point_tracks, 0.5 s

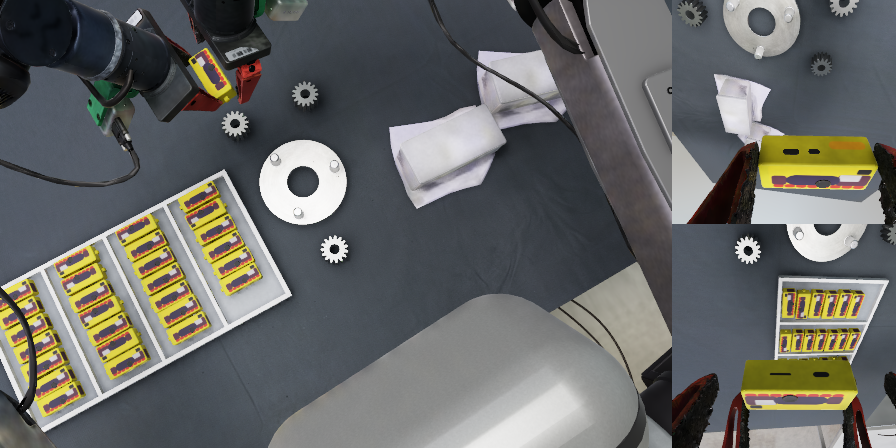R -131 -175 656, -18 39 90, 54 80 -24, 85. L -150 -162 664, 40 -1 92, -54 -81 23, 60. Camera 919, 0 -18 -98
0: (217.8, -17.7, 0.548)
1: (194.2, 30.5, 0.669)
2: (241.3, 101.0, 0.643)
10: (123.4, 51.6, 0.554)
11: (184.3, 52.3, 0.673)
12: (219.6, 106.2, 0.655)

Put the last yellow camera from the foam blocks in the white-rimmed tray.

0: (218.3, -41.4, 0.524)
1: (193.2, 11.9, 0.645)
2: (242.4, 85.8, 0.620)
10: (98.7, 42.4, 0.524)
11: (169.6, 48.7, 0.642)
12: (200.4, 96.0, 0.627)
